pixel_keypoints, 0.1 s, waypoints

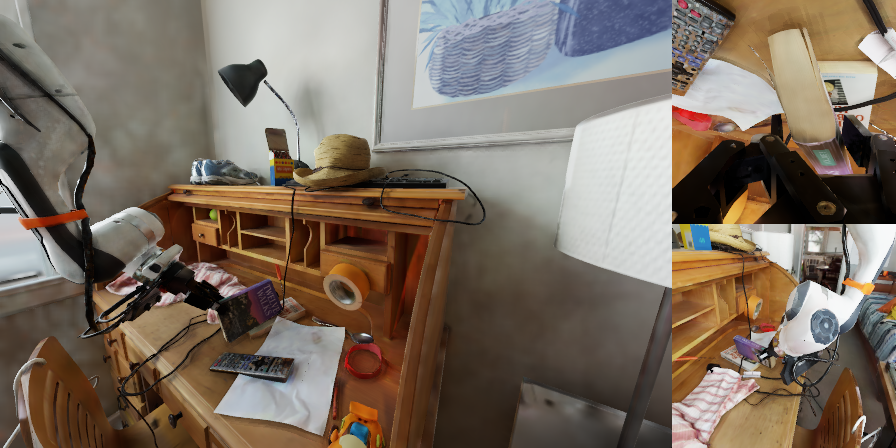R -313 230 601, 75 61 27, -35 1 94, 49. Camera 435, 1 -98 -19

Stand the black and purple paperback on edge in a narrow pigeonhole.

R348588501387627509390616495
